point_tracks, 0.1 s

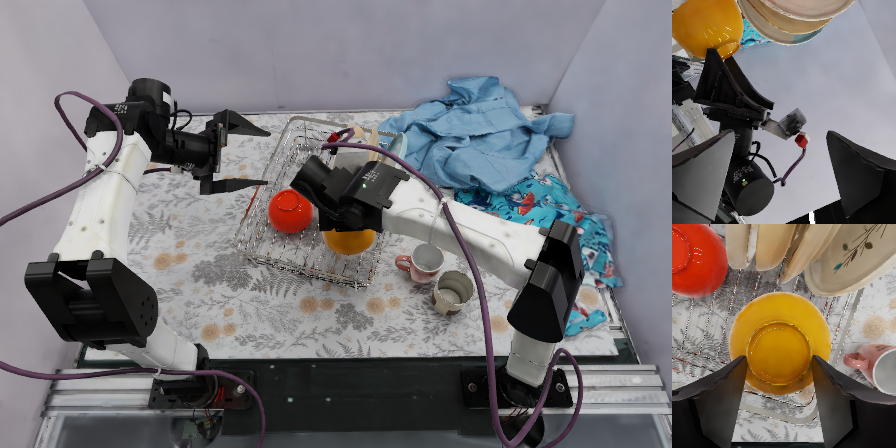R 24 -16 777, 1 -18 98, 100 -5 -2, 54. L -133 -114 704, 77 6 63, 5 -100 3, 80. Camera 849, -2 -51 -86
0: (349.7, 227.0, 0.659)
1: (329.3, 216.6, 0.778)
2: (367.8, 214.7, 0.776)
10: (191.7, 146.3, 0.628)
11: (261.6, 130.3, 0.706)
12: (258.6, 187.0, 0.703)

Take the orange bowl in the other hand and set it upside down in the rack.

0: (349.3, 234.1, 0.675)
1: (332.4, 222.0, 0.793)
2: (361.1, 220.7, 0.793)
10: (191.7, 146.2, 0.628)
11: (261.7, 130.3, 0.706)
12: (258.7, 187.0, 0.702)
